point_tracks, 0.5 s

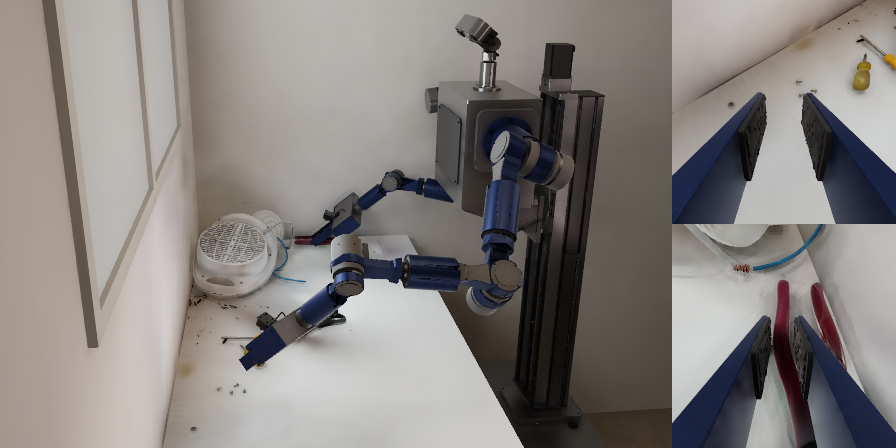R -62 48 2304, -73 56 39, 7 -51 86, 17. L -160 258 1413, -60 52 61, 55 -29 78, 26. Camera 858, 0 -94 -34
0: (344.6, 217.9, 2.257)
1: (315.7, 242.4, 2.288)
2: (316.9, 236.2, 2.320)
10: (287.7, 331.5, 1.340)
11: (260.5, 353.1, 1.431)
12: (245.1, 363.5, 1.395)

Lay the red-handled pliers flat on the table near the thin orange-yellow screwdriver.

0: (354.7, 217.2, 2.258)
1: (325.5, 241.2, 2.287)
2: (325.4, 237.9, 2.304)
10: (288.1, 331.9, 1.342)
11: (260.9, 353.5, 1.433)
12: (245.7, 363.8, 1.397)
